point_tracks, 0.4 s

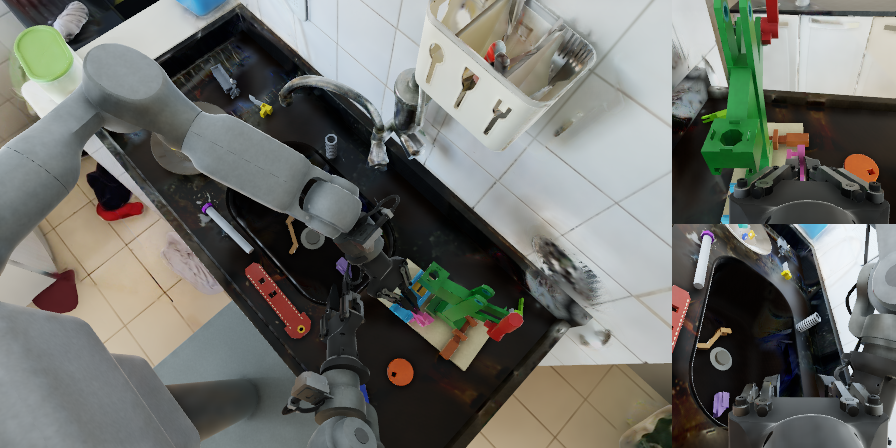R 9 112 771, -1 -66 75, 54 -64 -55, 43. L 157 170 794, 60 69 40, -65 71 -25, 7. Camera 1080, 0 -34 -94
0: (341.6, 337.3, 0.681)
1: (331.7, 291.6, 0.789)
2: (349.8, 273.3, 0.754)
10: (381.8, 270.9, 0.746)
11: (411.6, 315.7, 0.790)
12: (420.0, 305.0, 0.797)

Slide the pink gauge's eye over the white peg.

0: (341.8, 337.3, 0.681)
1: (331.7, 291.7, 0.789)
2: (350.1, 273.0, 0.753)
10: (379.5, 267.0, 0.758)
11: (413.3, 310.8, 0.795)
12: (419.5, 303.0, 0.800)
